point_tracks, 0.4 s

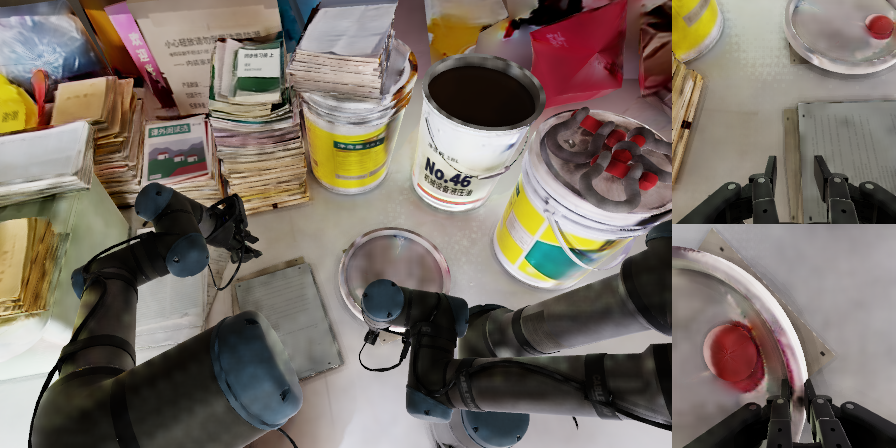R 109 250 983, 9 38 92, -40 86 -32, 16. L -207 59 988, 48 34 81, 31 80 -52, 40. Camera 1005, -1 -55 -84
0: (379.2, 314.0, 0.873)
1: (381.3, 315.3, 0.989)
2: (376.2, 328.6, 0.978)
10: (221.1, 232.1, 0.891)
11: (257.5, 256.9, 0.972)
12: (252.8, 237.6, 1.003)

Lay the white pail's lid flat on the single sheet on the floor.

0: (379.2, 315.3, 0.878)
1: (380.2, 319.4, 0.992)
2: (377.3, 326.8, 0.985)
10: (221.1, 232.1, 0.891)
11: (257.5, 256.9, 0.972)
12: (252.7, 237.6, 1.003)
